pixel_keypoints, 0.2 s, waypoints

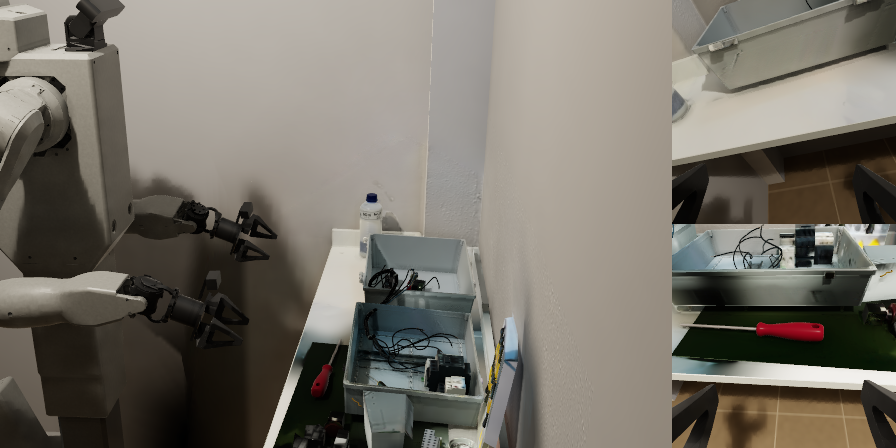R -201 223 1620, 93 35 9, -4 36 -93, 90. L -180 59 2076, 93 36 6, -18 60 -78, 89. Base. Camera 897, 0 -94 -34

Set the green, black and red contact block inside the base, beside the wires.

R351629500409641498401677502 L392509500429553498438513501 B505492500
